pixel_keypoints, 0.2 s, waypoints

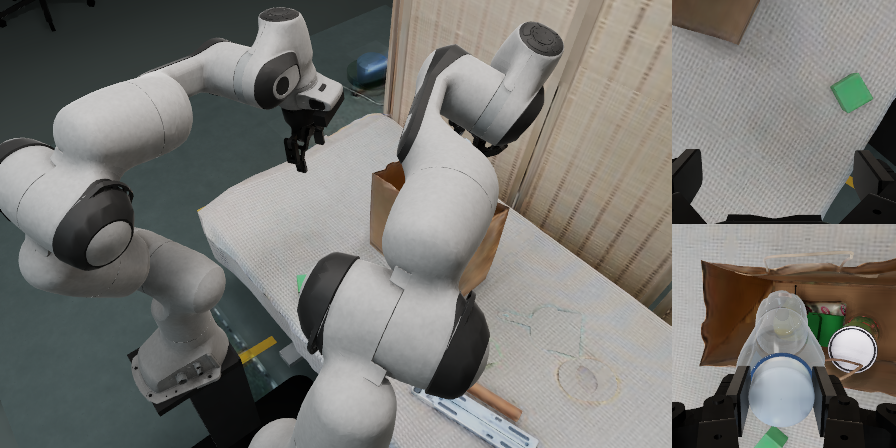R 259 -161 1069, -11 32 94, 64 75 -18, 34. L -54 -150 1158, 13 64 76, -39 73 -55, 85. Camera 1170, 0 -64 -77

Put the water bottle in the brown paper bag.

R650339542628389530635398534 L468321511461412507482366514
